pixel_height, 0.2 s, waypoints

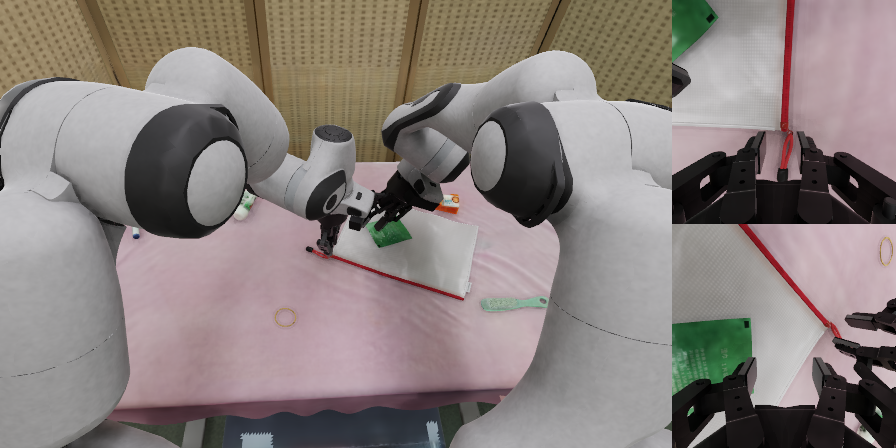R 111 729 629, -52 83 -20, -77 -56 -29, 50. L 7 743 572, 0 100 0, -31 0 -95, 28. Camera 795, 2 76 65, 100 -3 0

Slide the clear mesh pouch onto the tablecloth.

R372223066500500500499 L334248044503499506501
